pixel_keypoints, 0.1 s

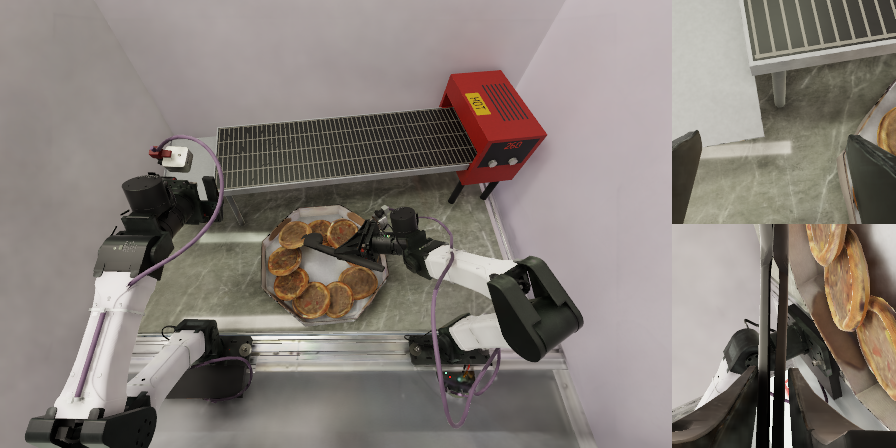R 12 73 790, -88 -1 47, 35 68 65, 18. L -307 -57 692, 2 -55 84, 100 3 -1, 81. Camera 856, 1 -51 -86

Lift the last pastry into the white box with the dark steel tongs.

R547546510502537513506548506 L343506500388464500347462500
